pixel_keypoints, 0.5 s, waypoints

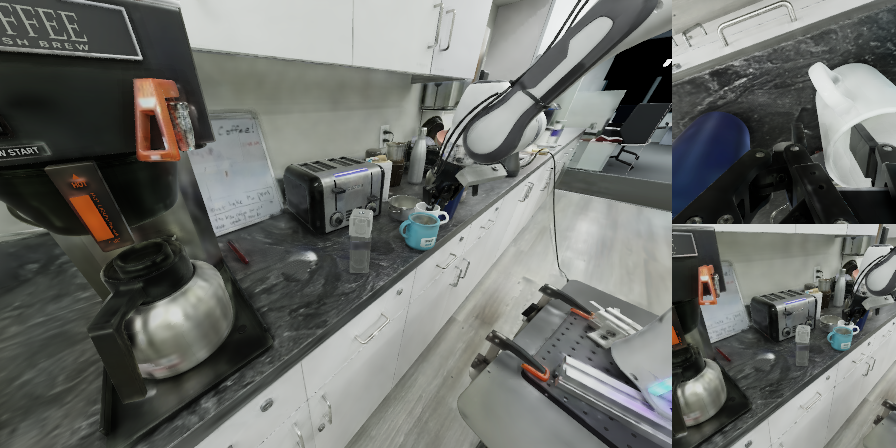R 313 -46 691, -5 76 65, -93 20 -31, 38. Camera 368, -2 -87 -49

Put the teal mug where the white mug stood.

R619398411608455422596460418
